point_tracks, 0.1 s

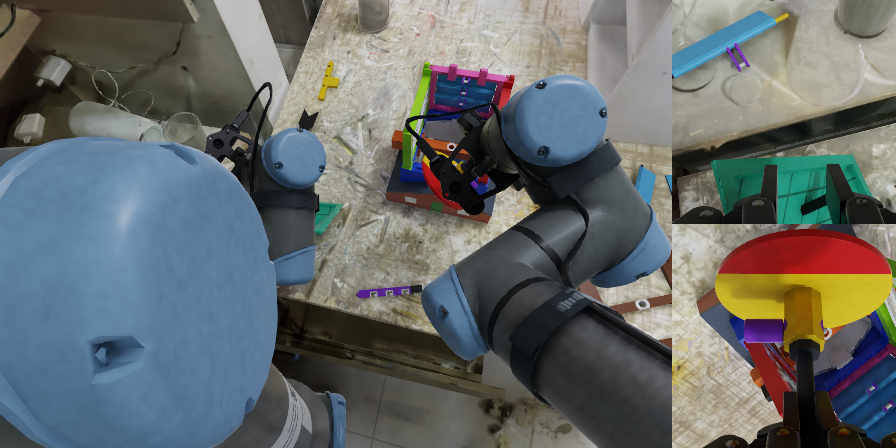R 226 -105 673, 13 -5 99, -64 -77 4, 10. L -179 -54 813, -43 9 90, 48 -82 31, 27. Camera 885, -13 -40 -91
0: (502.7, 145.5, 0.554)
1: (490.0, 162.7, 0.672)
2: (477.0, 147.6, 0.674)
10: (256.6, 183.9, 0.705)
11: (246.1, 185.0, 0.820)
12: (232.1, 205.2, 0.805)

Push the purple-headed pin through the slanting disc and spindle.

0: (496.5, 145.7, 0.558)
1: (484.6, 158.5, 0.675)
2: (475.5, 149.1, 0.676)
10: (248.8, 182.1, 0.714)
11: (239.1, 185.3, 0.829)
12: (226.4, 206.1, 0.814)
